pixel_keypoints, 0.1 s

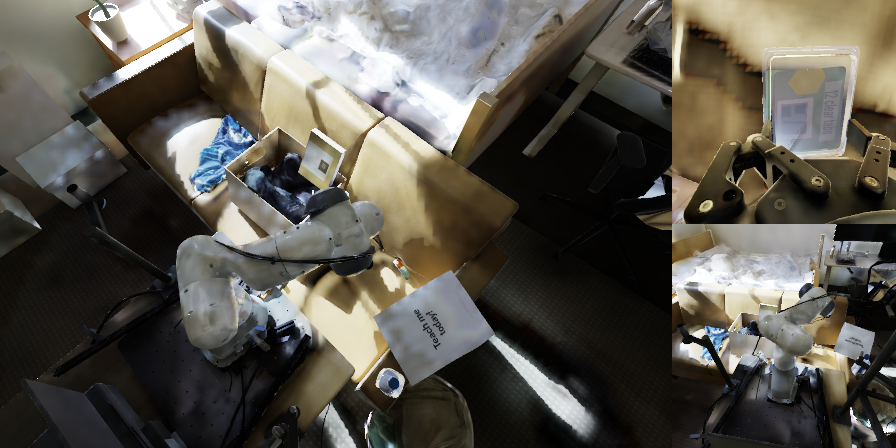R 20 124 1441, 3 68 73, -59 61 -53, 84. Camera 1056, 0 -45 -89

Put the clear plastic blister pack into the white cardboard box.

R504515492509535486500549500
